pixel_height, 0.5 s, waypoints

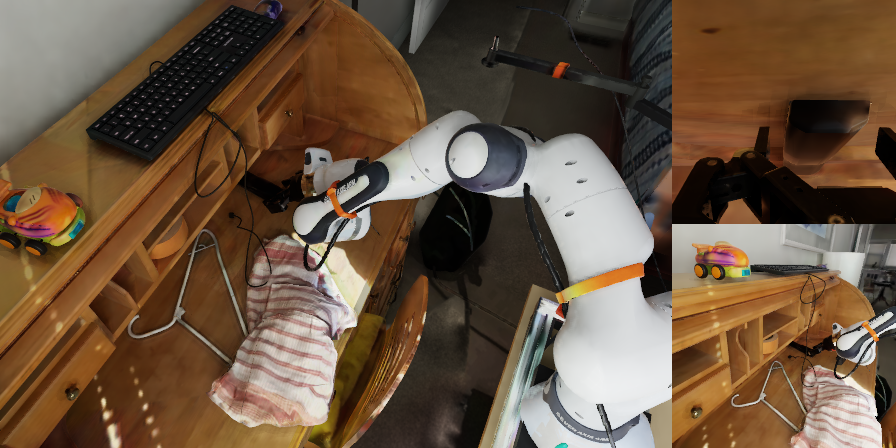R -162 944 841, -66 63 41, -52 0 -85, 80. Camera 963, 0 79 62, 100 0 0

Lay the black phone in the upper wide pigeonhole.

R275194017499500498460
